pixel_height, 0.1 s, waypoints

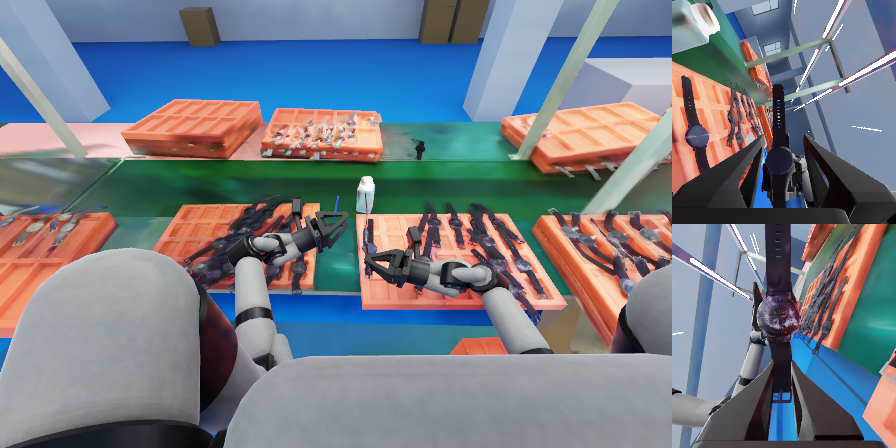R 72 523 388, -95 -3 30, 5 96 28, 19. L 13 483 482, 89 -15 44, -1 -95 -30, 48. Base. Camera 683, -1 72 70, 100 2 0

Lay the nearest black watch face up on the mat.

R367259162500499505486 L344221200501500499499 B500500500
